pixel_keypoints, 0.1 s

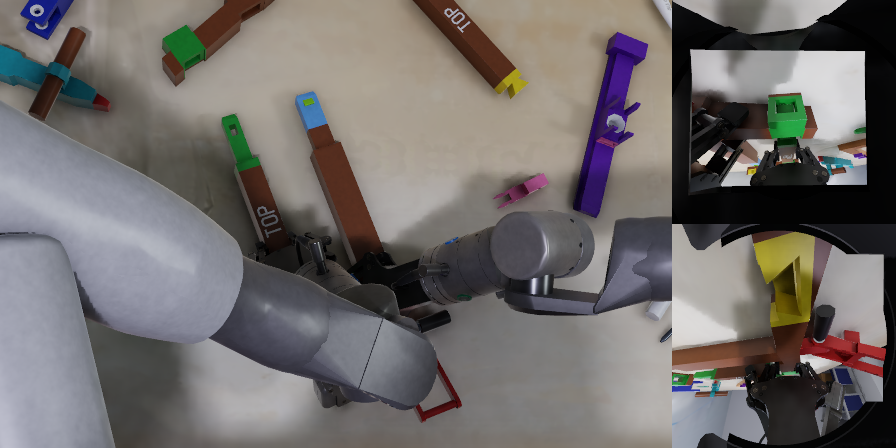R 13 89 849, -64 28 72, 20 96 -20, 26. L -63 25 849, -34 -26 90, -91 32 -25, 26. Camera 848, 18 -23 -96

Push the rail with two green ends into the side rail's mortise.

R591585500508600499515645501 L480599499427554500463535499
